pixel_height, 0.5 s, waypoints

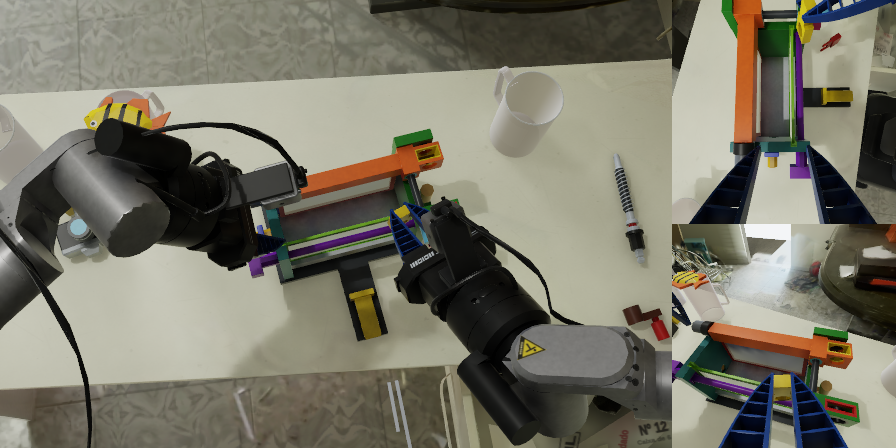R 83 950 287, -45 47 76, 86 3 50, 15. L -81 945 277, 49 86 13, 26 0 -96, 45. Camera 1125, 0 96 28, 100 0 0

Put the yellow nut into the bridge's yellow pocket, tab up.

R430146197497527497485 L203273182500499501501
